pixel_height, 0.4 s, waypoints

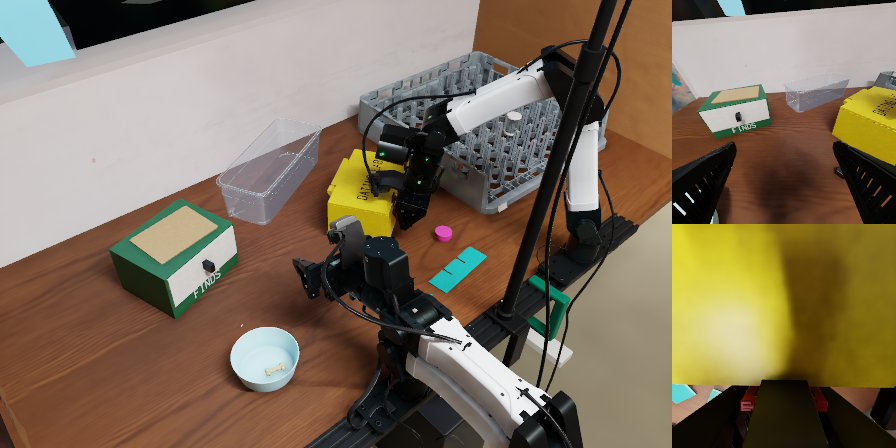R 151 820 956, -16 99 5, 27 0 96, 33. L -29 722 750, -62 16 77, 78 6 62, 96. Camera 881, 0 66 75, 100 0 0

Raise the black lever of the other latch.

R416221059513500547501 L321253159
